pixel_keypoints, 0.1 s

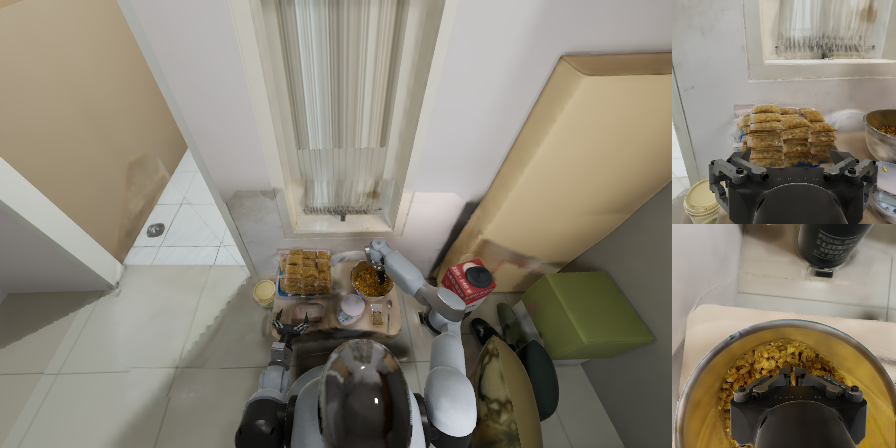R 221 294 1398, 14 62 77, 13 76 -64, 6. L -171 358 1174, 11 -54 83, 99 9 -7, 102. Camera 1312, -2 -64 -77

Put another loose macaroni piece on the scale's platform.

R545568490545585488545588494
